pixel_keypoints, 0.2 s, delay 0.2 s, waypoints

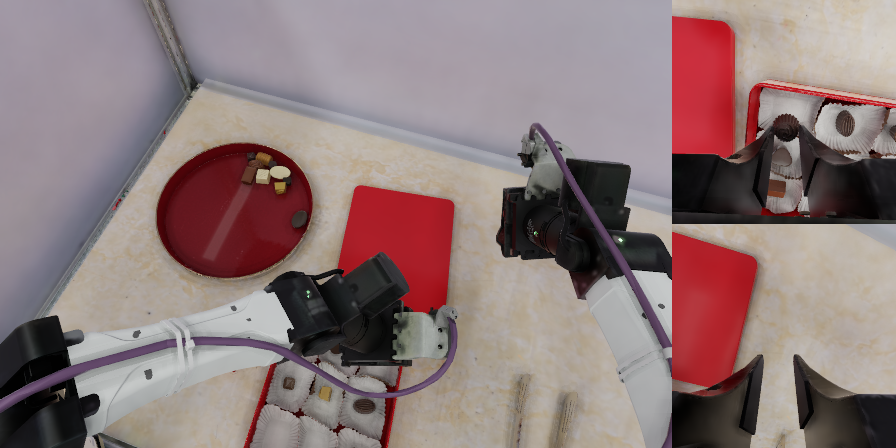R 280 16 683, -5 -22 97, 100 -7 3, 32. L 66 189 663, 57 42 70, -11 89 -44, 26. Camera 750, 0 -46 -89

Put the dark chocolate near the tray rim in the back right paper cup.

R714548500657517500692513500 L502663554542703556543684538
